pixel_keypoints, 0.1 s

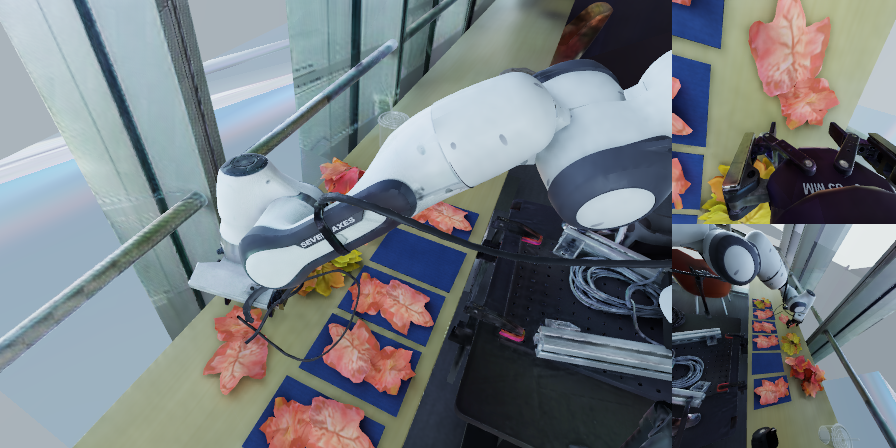R -174 171 803, -12 75 65, -97 -24 10, 90. Camera 682, 0 -73 -68

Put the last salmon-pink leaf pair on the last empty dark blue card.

R413568501439638502388616502
